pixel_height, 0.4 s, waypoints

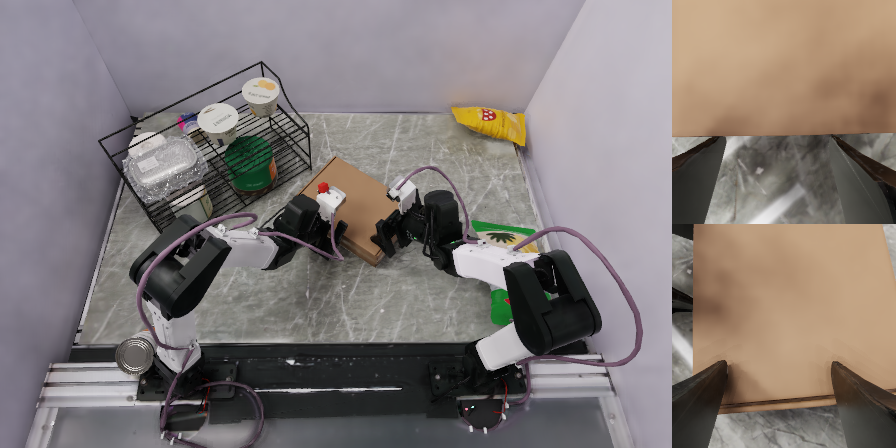R 139 882 523, -65 47 60, 68 0 74, 86. L -7 928 531, 49 59 64, 79 1 -61, 85. Camera 963, 2 86 51, 100 -2 0

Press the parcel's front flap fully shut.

R385229072498499499501 L325229031499499500501
